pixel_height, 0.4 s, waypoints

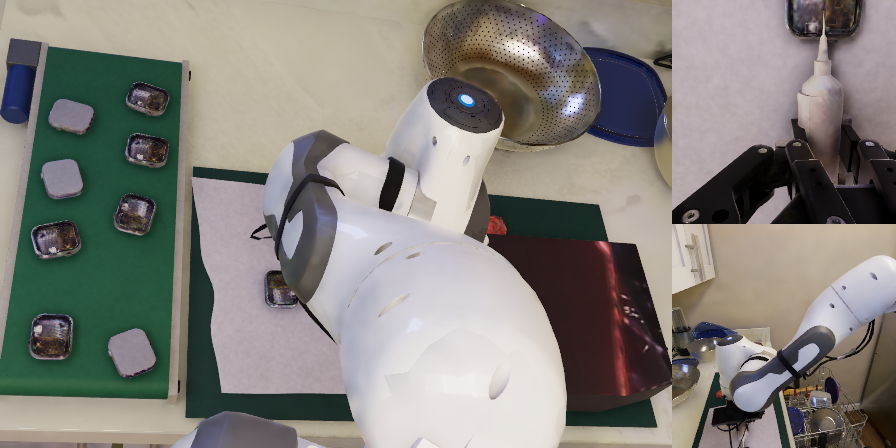R 240 837 455, 0 100 0, -9 0 100, 27. Camera 859, 21 82 53, 97 -25 0

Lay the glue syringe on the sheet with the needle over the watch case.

R350286024500500500541
